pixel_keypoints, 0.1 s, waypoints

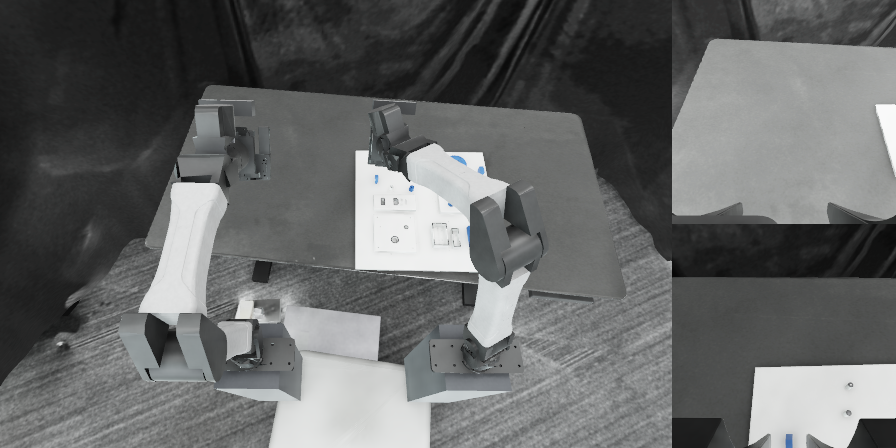R 115 -170 945, -1 -37 93, 100 5 3, 30. L -188 -118 791, 2 -35 94, 100 3 -1, 74. Camera 871, -1 -47 -88

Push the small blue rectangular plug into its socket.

R549424529532410528555411527
